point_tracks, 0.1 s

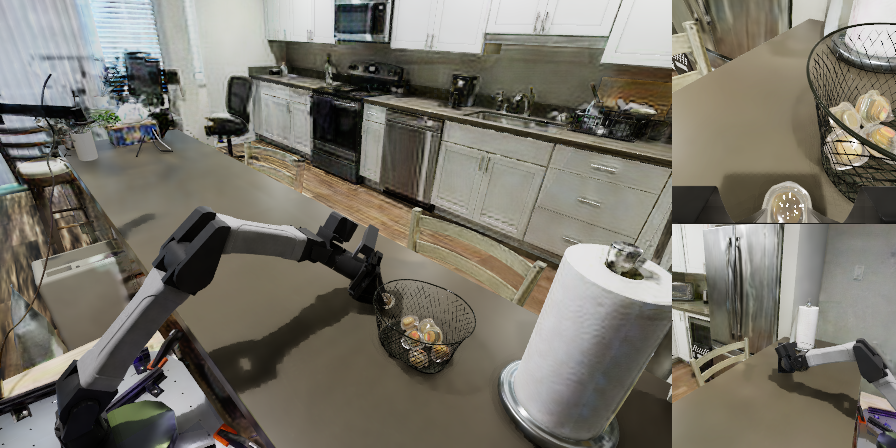R 110 184 838, 87 49 4, -22 46 -86, 31. Camera 578, 3 -88 -48
0: (338.4, 276.3, 0.833)
1: (382.7, 294.0, 0.860)
2: (380.5, 307.6, 0.816)

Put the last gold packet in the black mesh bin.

0: (338.1, 272.1, 0.829)
1: (382.6, 290.3, 0.856)
2: (380.5, 303.3, 0.813)
